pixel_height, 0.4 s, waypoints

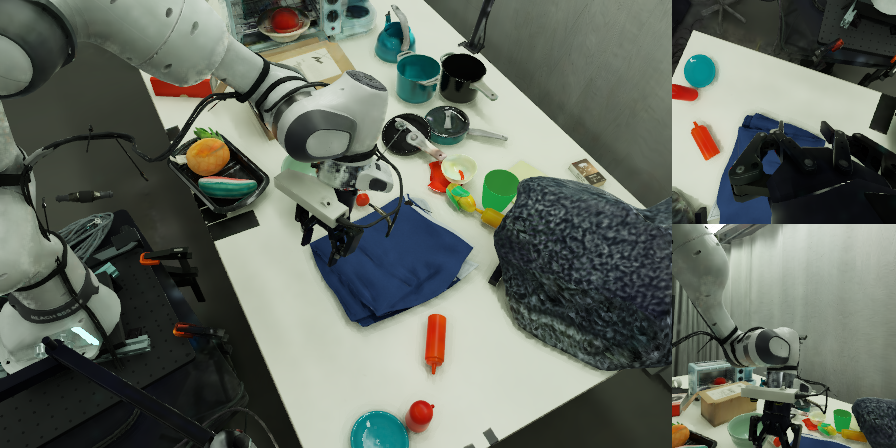R -31 816 523, -23 93 -30, -73 4 68, 66. Camera 929, 0 81 58, 100 0 0

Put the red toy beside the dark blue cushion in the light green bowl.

R383315111487491516499
